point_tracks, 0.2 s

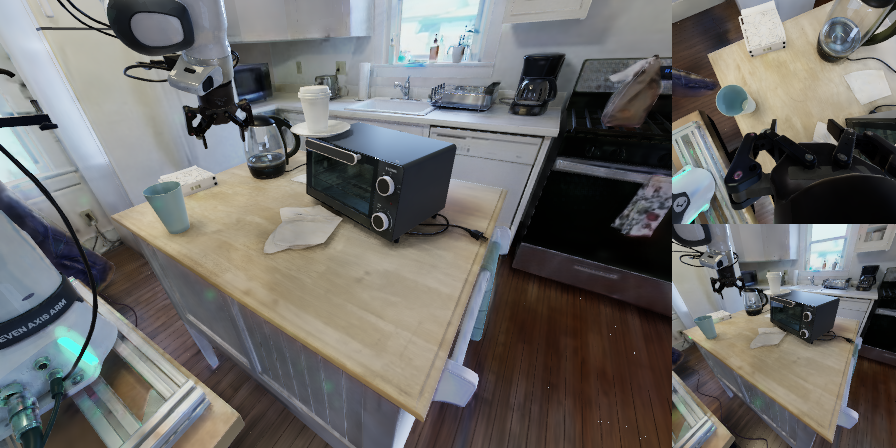R -281 -203 690, -17 59 79, 86 -30 41, 87. Camera 420, -5 -84 -54
0: (216.3, 98.2, 0.595)
1: (202.3, 147.5, 0.668)
2: (246.0, 139.7, 0.712)

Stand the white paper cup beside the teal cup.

0: (229.4, 95.0, 0.572)
1: (215.2, 141.1, 0.659)
2: (259.1, 132.2, 0.695)
